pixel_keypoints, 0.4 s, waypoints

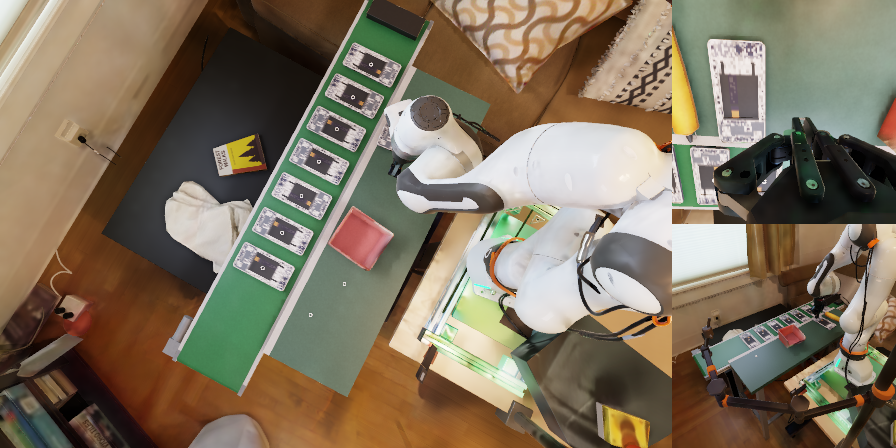R 165 -167 1045, 0 10 100, -42 90 -9, 9. Camera 1407, 0 -10 -100

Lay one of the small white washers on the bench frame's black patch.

R578356530570374526567384527
